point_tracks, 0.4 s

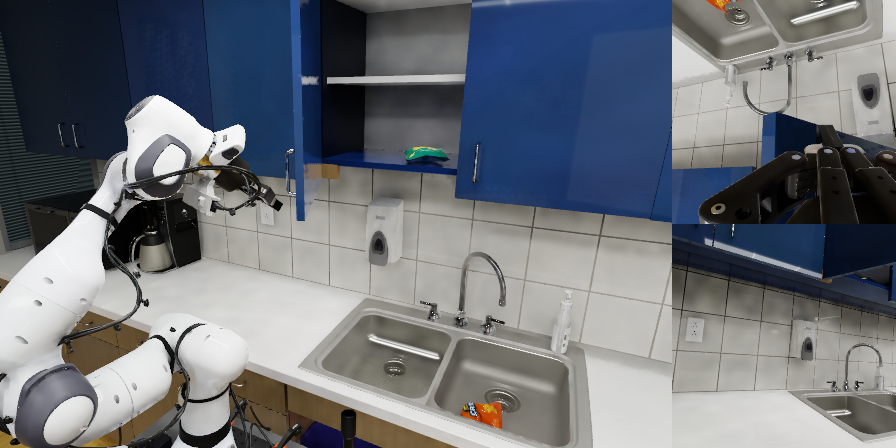R -136 -44 945, 61 47 64, -63 -22 75, 0. Camera 837, 0 -96 -29
0: (236.1, 176.5, 0.868)
1: (278.5, 205.7, 0.938)
2: (274.0, 204.1, 0.953)

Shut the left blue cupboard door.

0: (273.8, 175.9, 0.879)
1: (313.2, 203.9, 0.950)
2: (308.1, 202.2, 0.965)
